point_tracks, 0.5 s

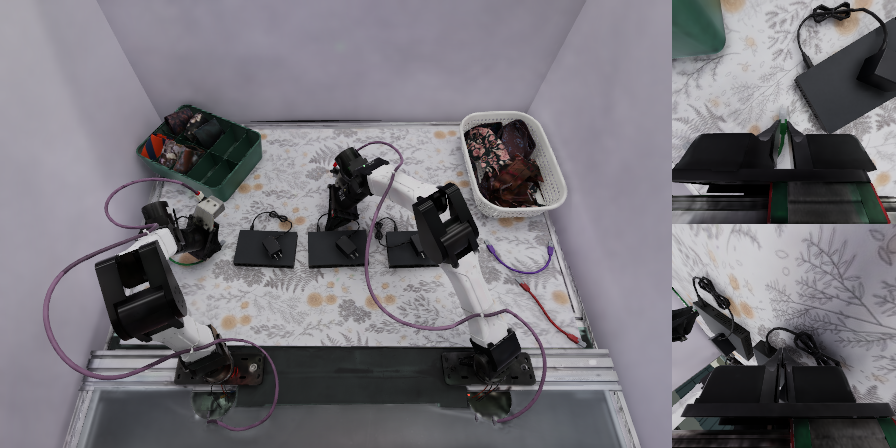R -21 7 1093, -54 43 72, 83 19 52, 0. L -317 55 1055, 42 -12 90, 83 46 -32, 11. Camera 950, -2 -52 -85
0: (353.4, 206.4, 1.007)
1: (325.2, 225.8, 1.088)
2: (331.3, 227.1, 1.099)
10: (181.9, 253.1, 0.947)
11: (220.9, 247.5, 1.050)
12: (212.3, 241.9, 1.060)

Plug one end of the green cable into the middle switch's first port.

0: (352.8, 206.1, 1.004)
1: (324.5, 225.4, 1.085)
2: (330.6, 226.7, 1.096)
10: (198.5, 265.2, 0.877)
11: (233.0, 254.5, 0.986)
12: (226.3, 251.5, 0.992)
